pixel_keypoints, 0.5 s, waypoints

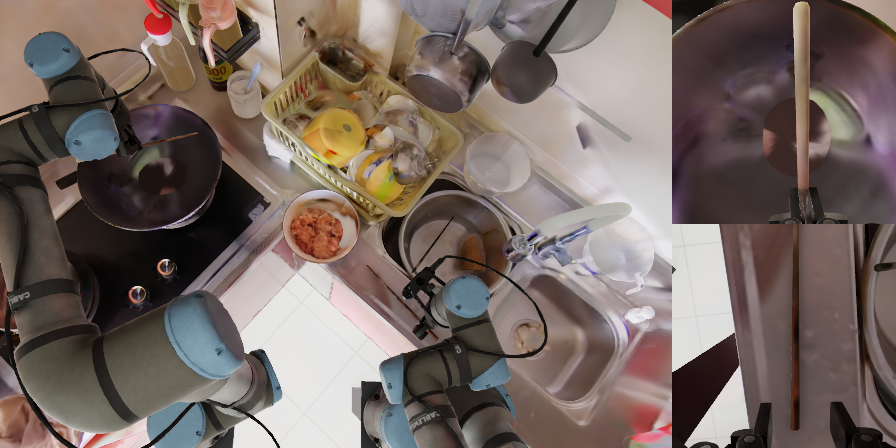R 221 225 1121, -4 31 95, 73 -65 24, 41. L -431 -170 1013, -1 28 96, -27 -92 27, 6. Camera 1216, 4 -30 -95

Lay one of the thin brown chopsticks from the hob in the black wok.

R605631503583657502602627503 L276331511300368509300380510
